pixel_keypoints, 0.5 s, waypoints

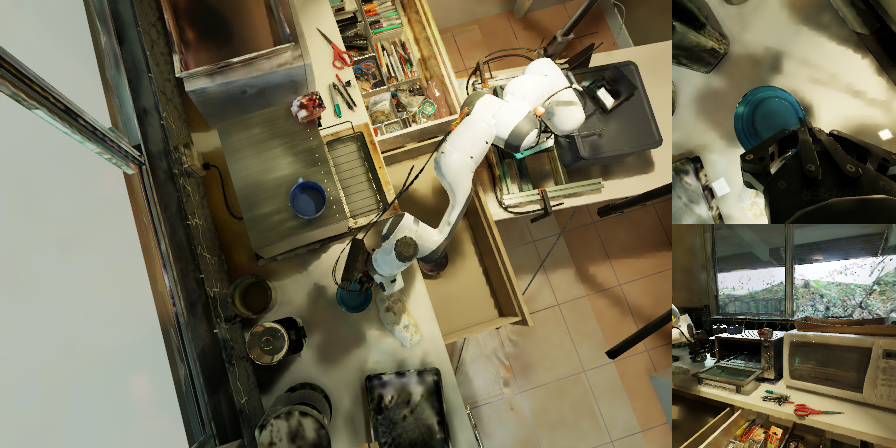R 75 182 1457, -33 34 88, 28 -86 43, 4. Camera 1773, 0 -18 -98

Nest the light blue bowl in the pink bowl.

R597543495575557497577552494
